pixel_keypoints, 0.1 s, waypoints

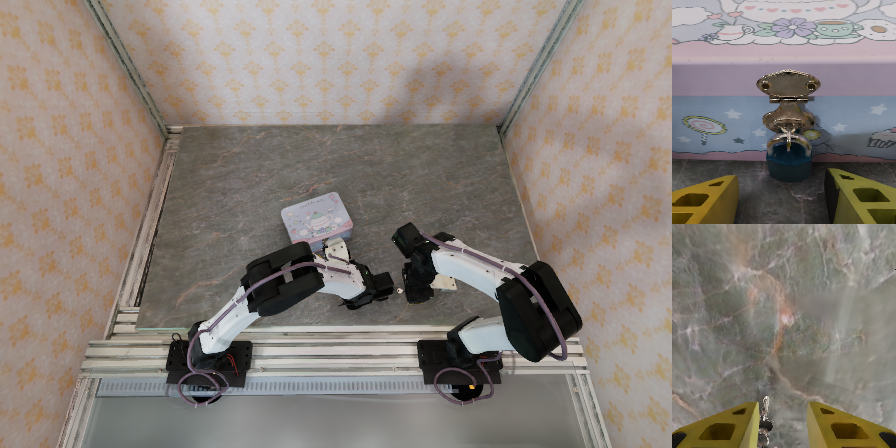R 200 179 976, -2 52 86, 9 85 -51, 22. L -23 85 1035, -39 -54 75, 91 -34 23, 44. Camera 963, 1 -49 -87

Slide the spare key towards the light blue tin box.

R583572513572589510574607515 L508583503501535500482545503
